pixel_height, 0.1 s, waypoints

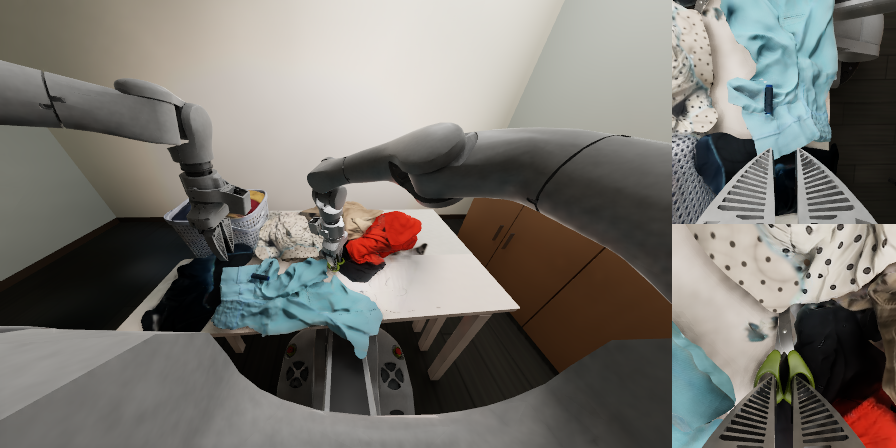R -3 558 548, 6 98 17, 54 -17 82, 19. L -321 373 406, -9 100 0, -1 0 -100, 25. Base. Camera 583, 0 56 83, 100 1 0

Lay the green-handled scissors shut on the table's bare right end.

R337263032501500499483 L226253210500500500501 B499499500
